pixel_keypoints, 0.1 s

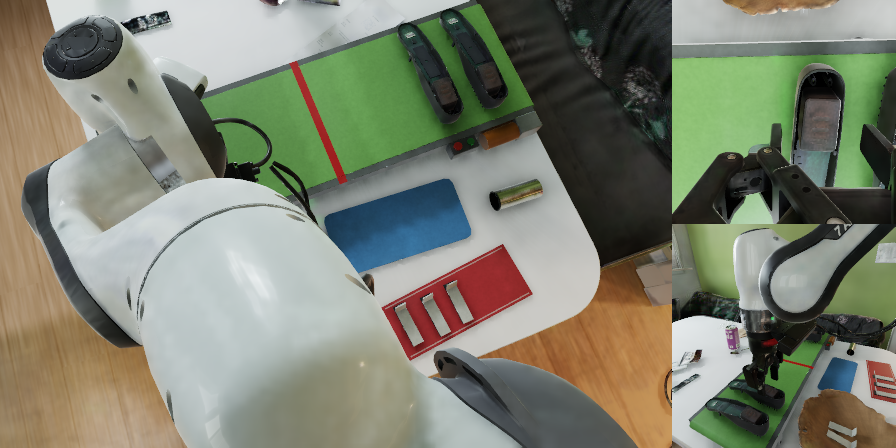R -215 -64 760, -1 25 97, -94 32 -9, 62. Camera 854, 1 -24 -97

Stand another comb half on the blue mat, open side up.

R339402544388433538334458538
